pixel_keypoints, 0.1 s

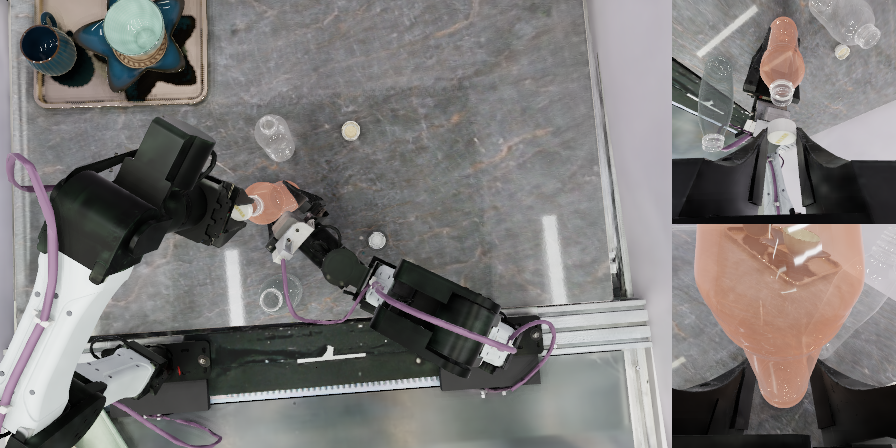R -104 -45 867, -73 -68 10, 65 -73 -21, 54. L -134 -20 664, 14 -11 98, 38 -91 -16, 28. Camera 931, -1 -6 -100

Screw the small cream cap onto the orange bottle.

R491531500436472495448451505 L368490522407467521402487514
